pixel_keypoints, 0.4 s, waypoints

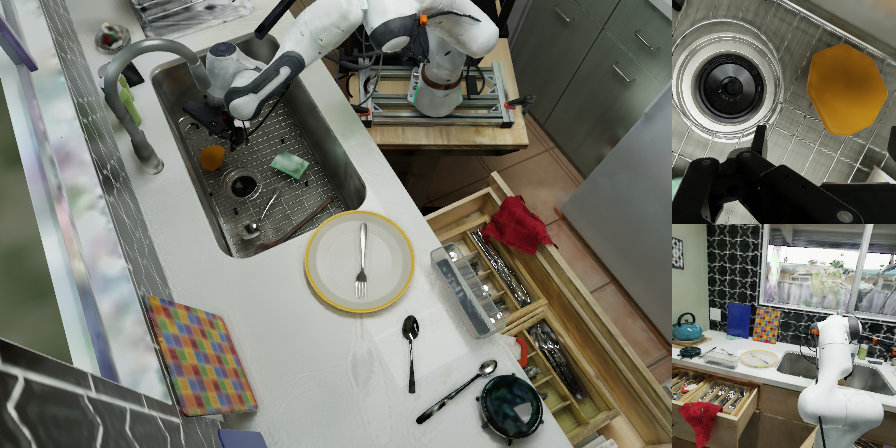R -355 -254 1531, -19 57 80, -79 -58 22, 88. Camera 1382, 0 -45 -89

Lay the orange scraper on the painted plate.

R384339506395398504370365507
